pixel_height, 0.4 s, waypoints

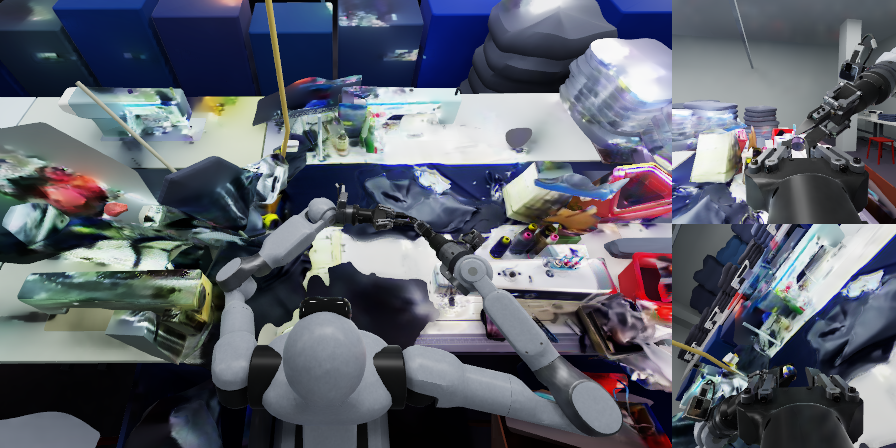R 255 950 624, -32 45 83, 65 74 -15, 39. L 243 954 632, 98 -7 -16, -16 -4 -99, 19. Camera 1298, 0 84 54, 100 0 0

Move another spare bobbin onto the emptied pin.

R414221350500499500501 L410220346499500500491
